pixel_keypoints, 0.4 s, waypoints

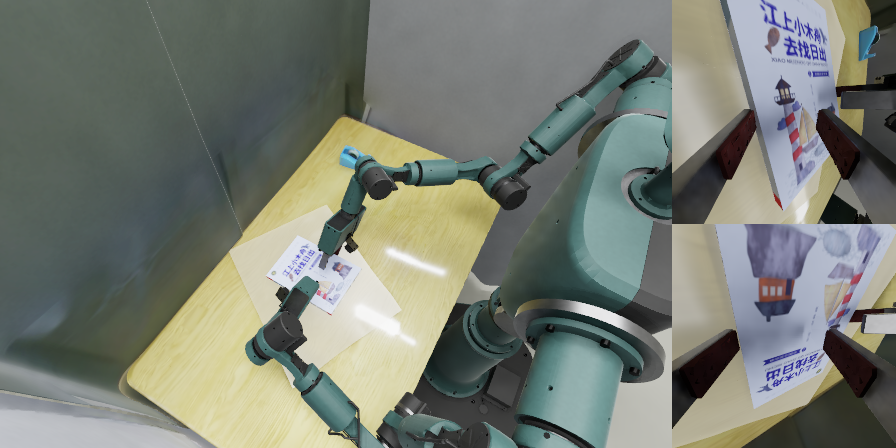R -16 88 1011, -30 77 56, -45 41 -79, 65. L -73 173 964, 24 -20 95, 50 -81 -30, 46. Camera 967, 0 -51 -86

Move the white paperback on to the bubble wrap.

R508500499500543495486564501 L454636501476591500466617499
